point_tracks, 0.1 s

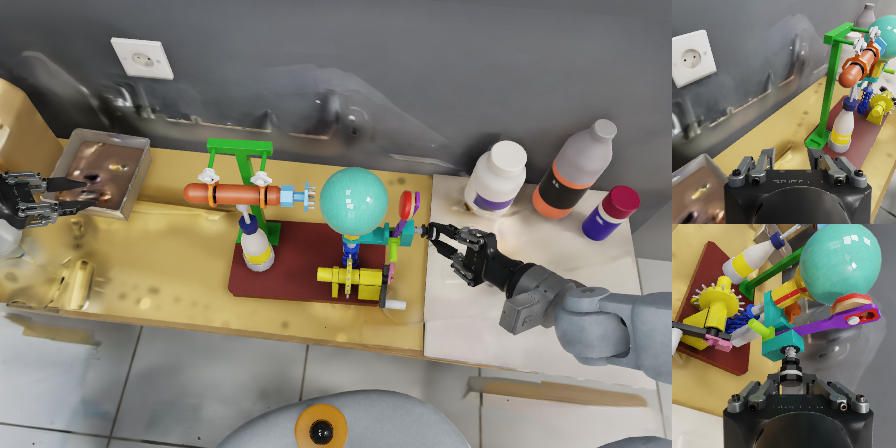R 169 15 909, -60 -41 69, 8 -88 -46, 25. L -407 -48 856, 69 -13 72, 54 75 -38, 40. Camera 991, 0 -46 -89
0: (490.1, 265.0, 0.826)
1: (432.3, 244.1, 0.919)
2: (436.6, 221.0, 0.898)
10: (-0.1, 202.0, 0.770)
11: (91.3, 207.9, 0.844)
12: (77.8, 181.0, 0.867)

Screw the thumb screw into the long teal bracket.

0: (490.1, 254.9, 0.818)
1: (431.9, 236.9, 0.910)
2: (433.3, 225.9, 0.903)
10: (0.0, 202.1, 0.770)
11: (91.3, 208.0, 0.844)
12: (77.9, 181.1, 0.867)
